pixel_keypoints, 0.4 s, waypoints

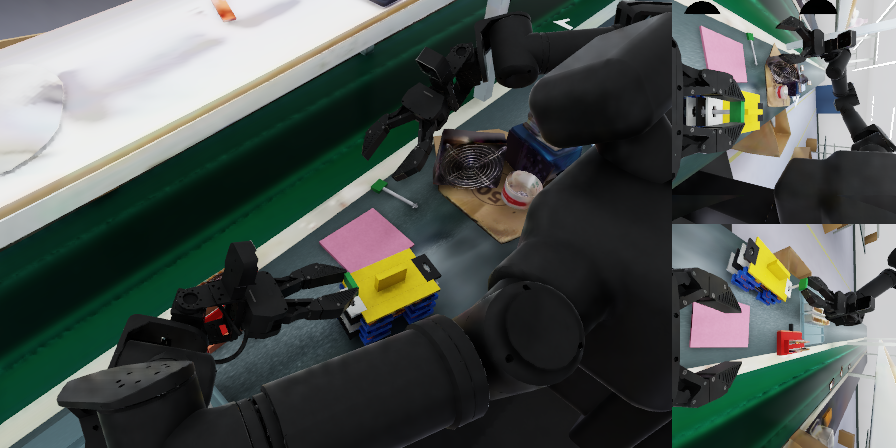R 86 -110 1017, -61 79 6, -68 -56 47, 75. L 12 99 834, 84 -13 52, 46 68 -57, 33. Camera 862, 0 -64 -77

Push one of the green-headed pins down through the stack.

R582342500560434502528399499 L441621513513613517502585508
